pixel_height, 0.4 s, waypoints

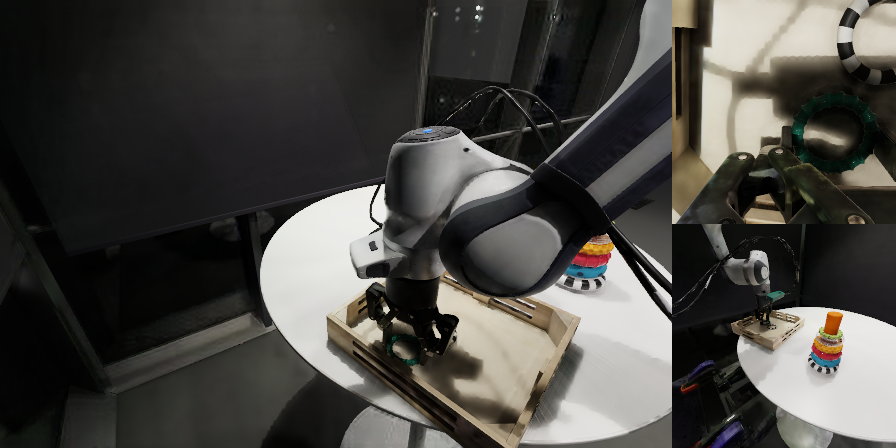R 97 430 369, -1 100 0, 79 1 -62, 63. Camera 444, -2 47 88, 100 4 0

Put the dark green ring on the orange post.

R413327058499500499478
